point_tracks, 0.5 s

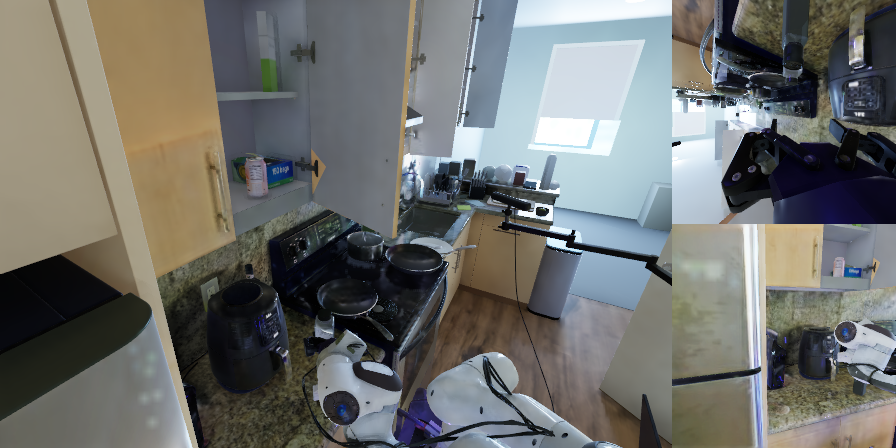R -20 325 956, -9 -8 99, -99 7 -9, 88. Camera 986, 0 -92 -40
0: (332.8, 351.9, 0.837)
1: (347.3, 331.0, 0.961)
2: (311.4, 334.6, 0.951)

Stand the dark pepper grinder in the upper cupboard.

0: (335.0, 372.1, 0.862)
1: (350.0, 348.8, 0.985)
2: (314.9, 350.9, 0.978)
